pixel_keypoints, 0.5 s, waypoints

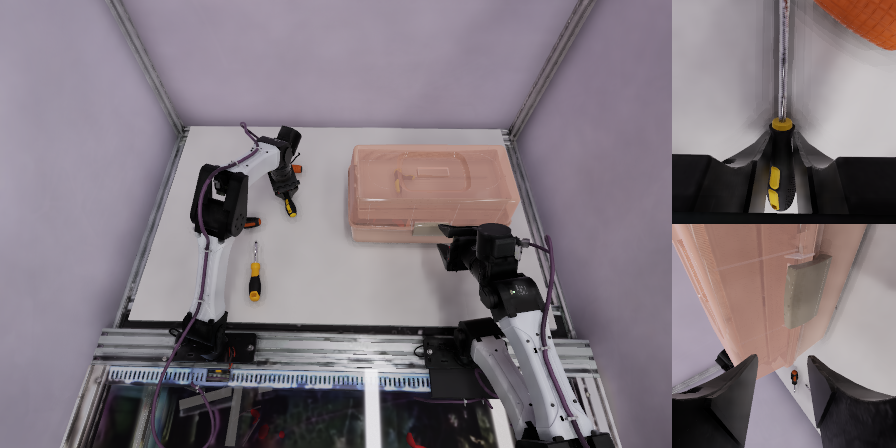R 254 30 859, -3 -39 92, 5 92 40, 46. L -155 -93 1146, -10 22 97, 94 -30 16, 20. Camera 944, -1 -52 -85

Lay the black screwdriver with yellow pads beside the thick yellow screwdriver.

R627555499609498499607540501 L447419448452441452445443455
